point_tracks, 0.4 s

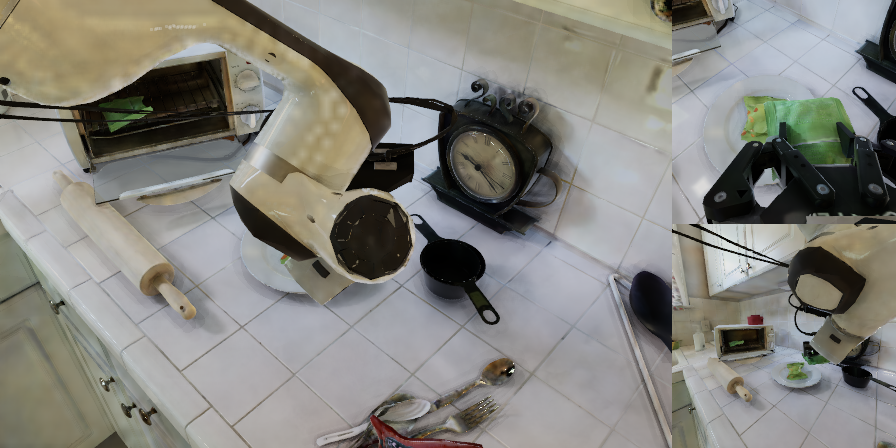R 22 7 812, -3 -2 100, 100 4 3, 57. Camera 659, 0 -74 -67
0: (356.9, 231.4, 0.692)
1: (324.5, 228.0, 0.810)
2: (378.3, 229.9, 0.813)

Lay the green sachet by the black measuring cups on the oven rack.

0: (319.5, 204.0, 0.723)
1: (305.1, 203.0, 0.841)
2: (330.2, 202.8, 0.843)
